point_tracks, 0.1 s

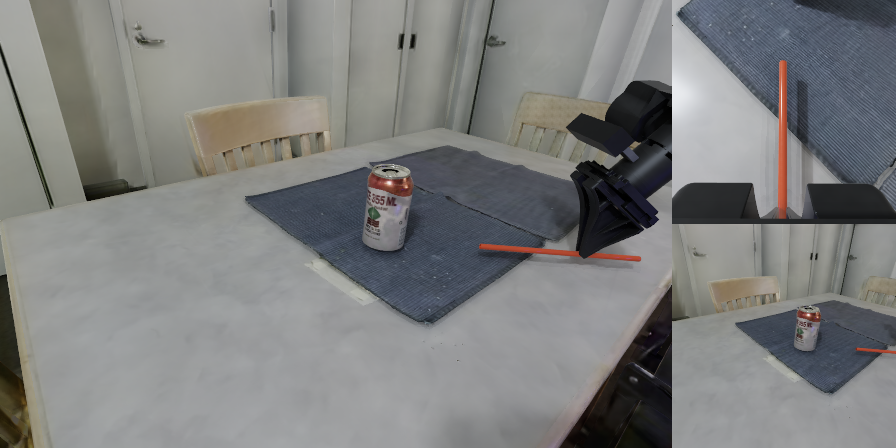R 360 36 551, -62 68 38, 7 -44 90, 5. Camera 310, 4 -88 -47
0: (666.3, 189.2, 0.505)
1: (591.7, 253.9, 0.539)
2: (582.4, 245.1, 0.562)

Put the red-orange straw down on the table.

0: (658.9, 196.8, 0.516)
1: (583.8, 257.5, 0.555)
2: (577.1, 250.3, 0.573)
